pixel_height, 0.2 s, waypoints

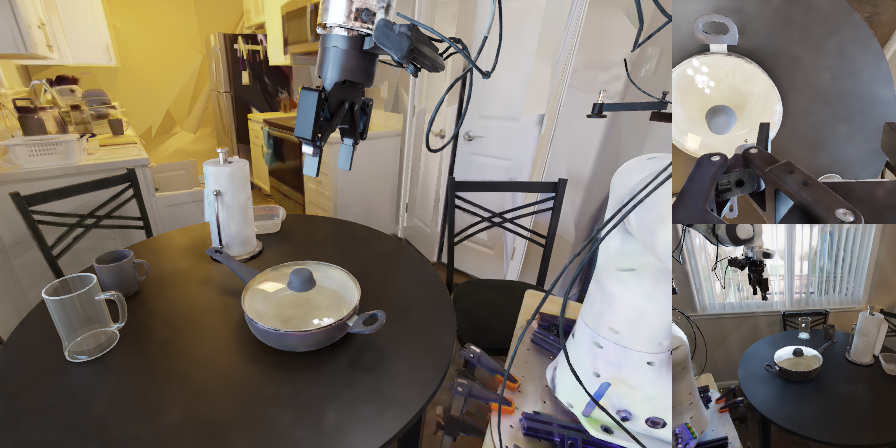R -11 124 456, -18 98 -4, -52 -13 -85, 81. Camera 527, 0 41 91, 100 1 0

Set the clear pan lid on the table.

R323184377502499498501
